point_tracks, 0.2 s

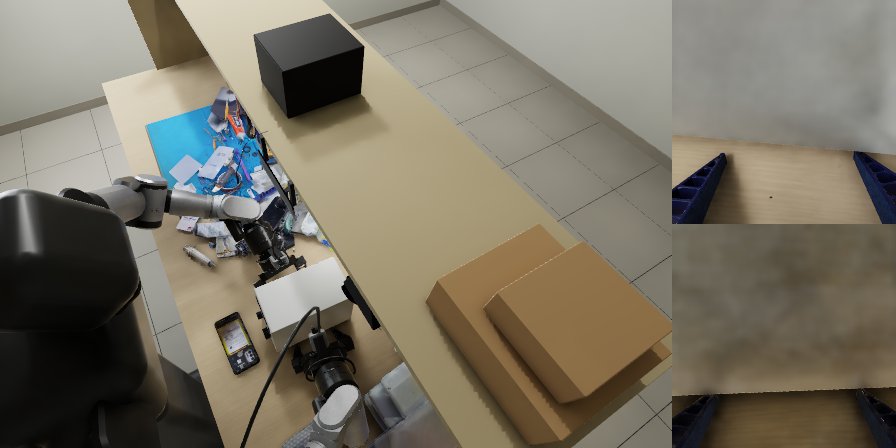R -58 317 1051, -34 -37 86, 92 -32 22, 103. L -131 212 1121, 49 87 3, -82 47 -32, 102. Camera 1060, 1 -55 -83
0: (329.2, 366.8, 0.948)
1: (294.8, 345.5, 1.038)
2: (335.5, 328.4, 1.065)
10: (272.6, 260.0, 1.117)
11: (274.6, 305.8, 1.101)
12: (309.6, 284.1, 1.140)

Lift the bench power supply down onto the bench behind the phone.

0: (328.1, 369.2, 0.945)
1: (293.9, 348.2, 1.036)
2: (334.8, 331.0, 1.064)
10: (270.5, 259.5, 1.118)
11: (272.0, 305.2, 1.105)
12: (307.4, 283.5, 1.144)
